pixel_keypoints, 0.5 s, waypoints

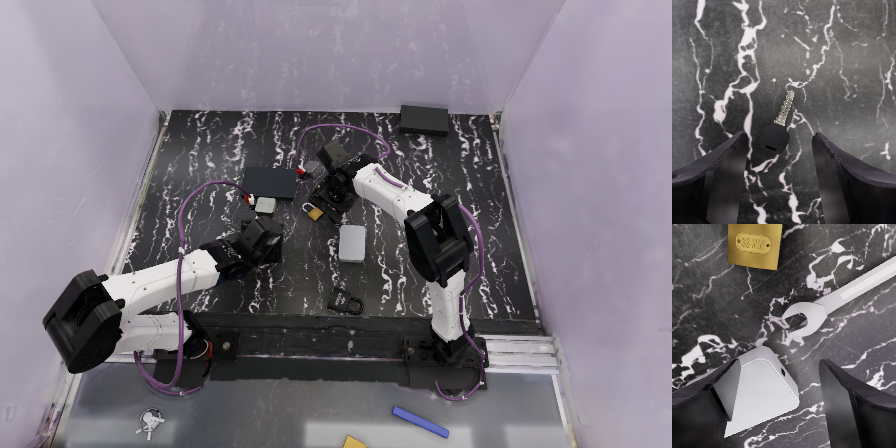R 7 -35 990, -28 24 93, 56 -75 36, 57. L -178 56 944, 7 -30 95, 99 10 -5, 48. Camera 929, 0 -46 -89

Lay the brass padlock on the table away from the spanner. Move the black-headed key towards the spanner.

R499461524474490520493459521 L413565516442544509422534514
